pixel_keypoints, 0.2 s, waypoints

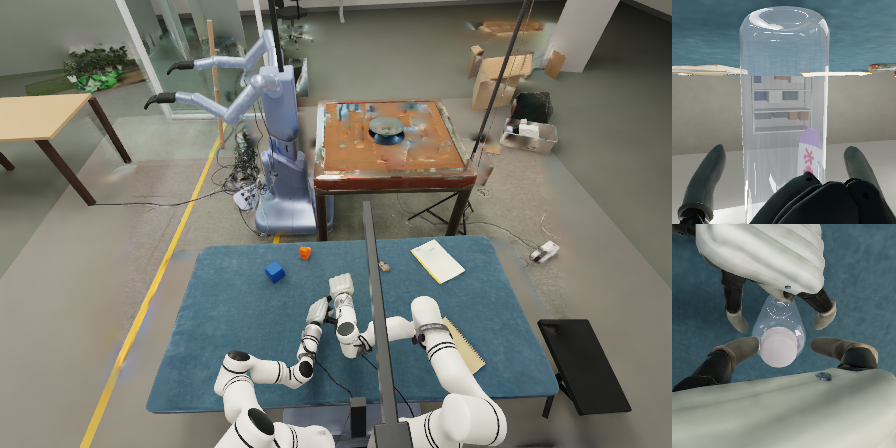R 14 277 1185, 2 66 75, -22 -73 65, 47, tips 4 94 127, -4 136 139, -16 84 83, -30 82 72, -46 85 63. L 21 334 1240, 94 -5 33, -27 -71 65, 86, tips 25 72 140, 33 147 144, 36 81 84, 45 81 68, 59 83 57. Camera 1236, -3 -67 -74

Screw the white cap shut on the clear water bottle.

R504588500506628497502600503t500501499 L475637500501611503509651497t500500500i500500500
